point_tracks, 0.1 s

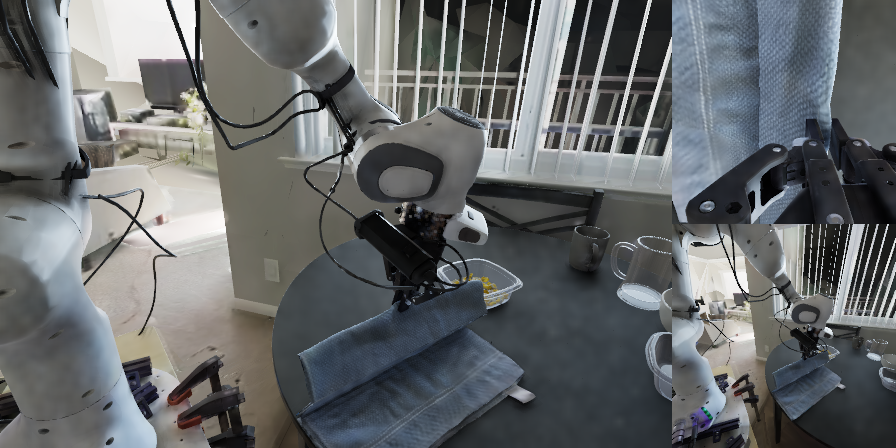R 117 140 726, -14 83 55, -57 -52 64, 9. Camera 594, 0 -91 -41
0: (418.3, 249.0, 0.660)
1: (406.9, 307.5, 0.717)
2: (396.0, 297.1, 0.735)

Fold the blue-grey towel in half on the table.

0: (448.3, 264.6, 0.624)
1: (422.4, 314.0, 0.698)
2: (414.7, 305.1, 0.708)
